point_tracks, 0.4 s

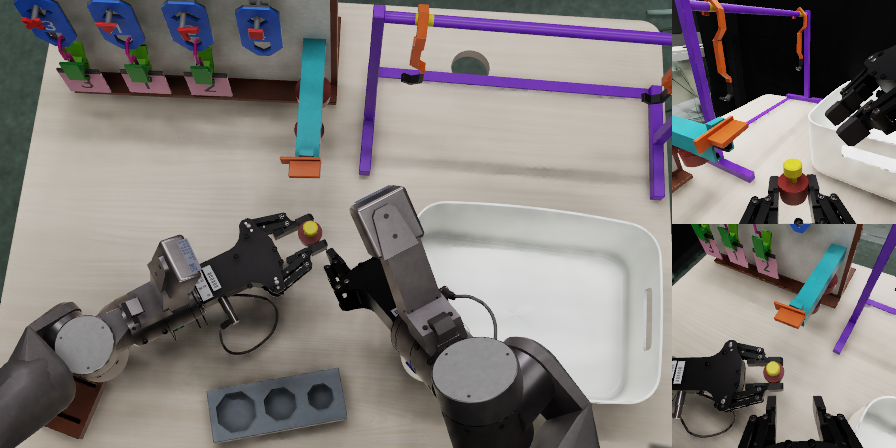R 18 28 858, -39 -42 82, 89 -41 21, 34. L -29 12 919, 89 -43 17, 46 86 -24, 26. Camera 975, 0 -28 -96
0: (407.0, 310.6, 0.760)
1: (330.3, 262.6, 0.852)
2: (376.6, 240.5, 0.863)
10: (210.6, 282.7, 0.899)
11: (318.9, 253.1, 0.914)
12: (300.4, 217.6, 0.925)

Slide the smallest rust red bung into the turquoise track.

0: (435.0, 303.5, 0.751)
1: (354.1, 256.3, 0.843)
2: (401.2, 233.8, 0.855)
10: (204.6, 267.3, 0.902)
11: (310.6, 233.3, 0.914)
12: (296.7, 206.3, 0.922)
